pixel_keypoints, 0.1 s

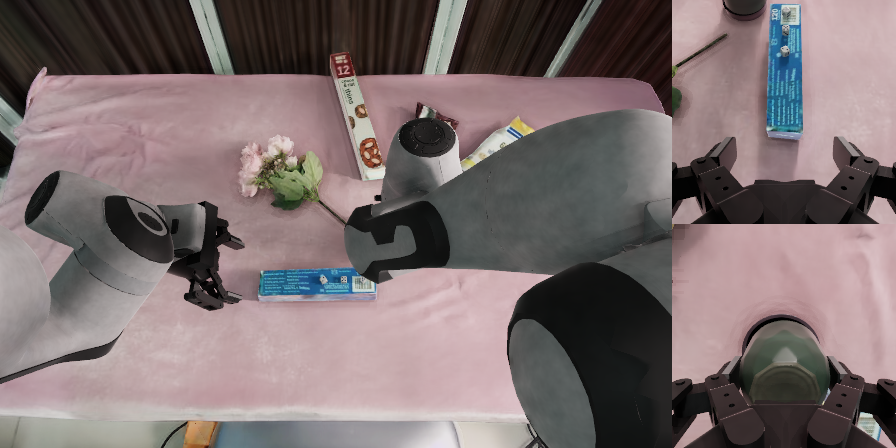R 113 28 884, 1 41 91, 4 91 -41, 69. L -165 80 801, 52 34 79, 3 91 -41, 85. Camera 872, -2 -41 -91

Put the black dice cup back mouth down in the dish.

R569476498561501489563538507 L347540500400614501404530499
